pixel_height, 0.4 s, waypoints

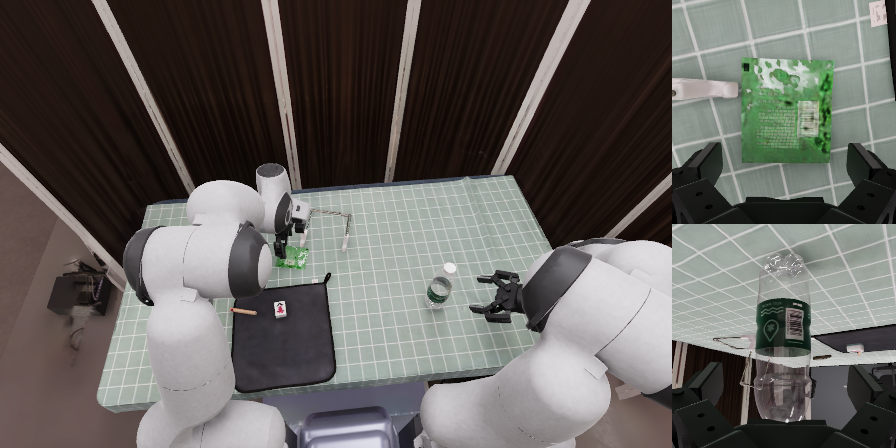R 364 953 431, -79 50 36, -42 -1 -91, 85. L -178 1035 640, 0 100 -7, -12 -7 -99, 85. Camera 1101, -1 82 57, 100 2 0

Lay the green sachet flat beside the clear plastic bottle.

R476293147500500500499 L287245059500503501500
